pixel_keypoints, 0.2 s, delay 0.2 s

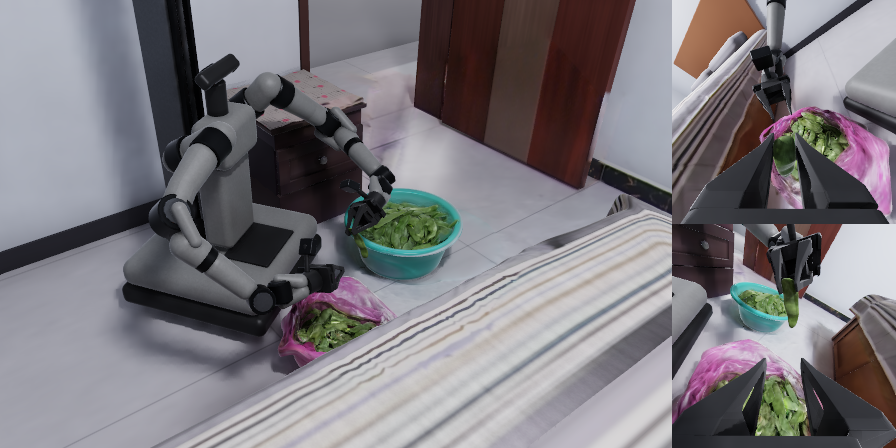R -3 123 1645, 58 -22 78, 79 -4 -61, 41. L 44 19 1703, -55 69 -48, -56 12 82, 25. Camera 1346, 0 -83 -56

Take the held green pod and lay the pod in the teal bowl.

R481562504494575506514578509 L541437539519488558526490562
